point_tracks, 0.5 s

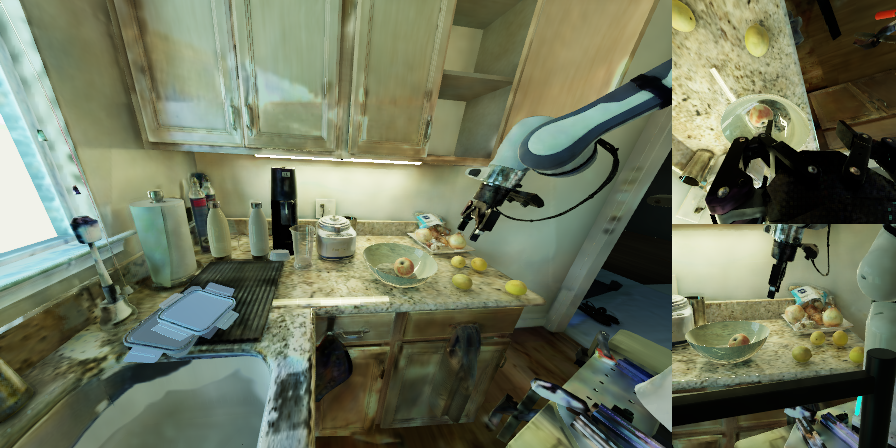R 423 36 614, -29 88 37, -22 31 -92, 88. Camera 473, 5 -94 -33
0: (486.8, 201.0, 0.570)
1: (459.0, 229.5, 0.664)
2: (472.9, 241.7, 0.564)

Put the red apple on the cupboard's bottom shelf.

0: (459.1, 209.5, 0.638)
1: (436.8, 234.5, 0.731)
2: (447.7, 246.2, 0.630)
